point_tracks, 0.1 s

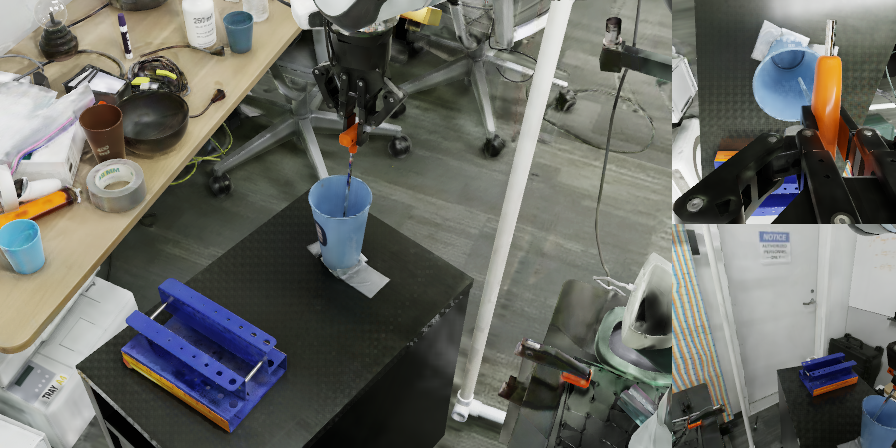R 27 -122 1135, -4 77 64, 83 38 -41, 19. Camera 985, 0 -69 -73
0: (361.1, 53.4, 1.058)
1: (343.9, 128.3, 1.143)
2: (368.2, 138.1, 1.127)

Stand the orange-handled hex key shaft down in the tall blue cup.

0: (363.0, 78.7, 1.107)
1: (346.4, 153.1, 1.183)
2: (358.4, 158.4, 1.175)
